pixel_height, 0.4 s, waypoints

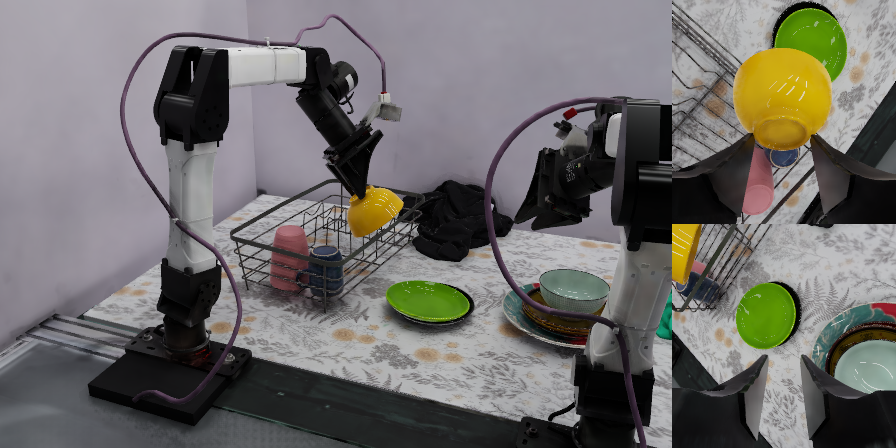R 316 374 940, -43 56 71, 88 43 21, 32. L 42 370 1067, 61 79 -7, 22 -25 -94, 54. Camera 579, 0 38 92, 100 0 0

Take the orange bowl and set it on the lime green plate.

R508188254531479541501 L392176240488508450458
